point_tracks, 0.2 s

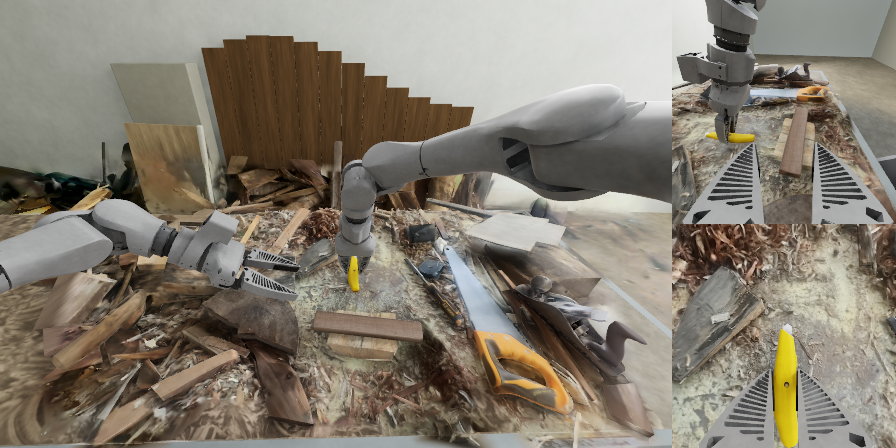R 52 134 806, 2 65 76, 100 2 -4, 30. L -96 124 591, 87 36 33, 8 55 -83, 73. Base. Camera 605, 0 -83 -55
0: (354.8, 245.5, 0.714)
1: (345.0, 268.9, 0.807)
2: (361.8, 269.5, 0.805)
10: (237.1, 263.5, 0.552)
11: (290.6, 297.2, 0.552)
12: (292.8, 266.2, 0.630)
base: (0.000, 0.000, 0.000)

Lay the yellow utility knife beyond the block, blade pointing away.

0: (351.2, 249.3, 0.723)
1: (346.9, 272.4, 0.815)
2: (353.6, 272.6, 0.814)
10: (233.9, 263.5, 0.552)
11: (287.5, 297.2, 0.553)
12: (289.7, 265.9, 0.631)
